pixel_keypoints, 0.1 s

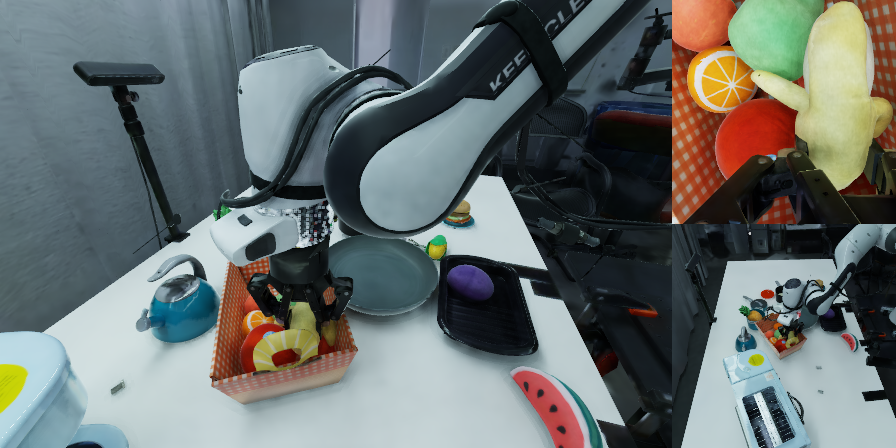R -46 152 424, 0 87 50, 100 4 -7, 40. Camera 427, 0 -87 -50

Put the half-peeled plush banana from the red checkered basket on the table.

R460533479459636479473638485
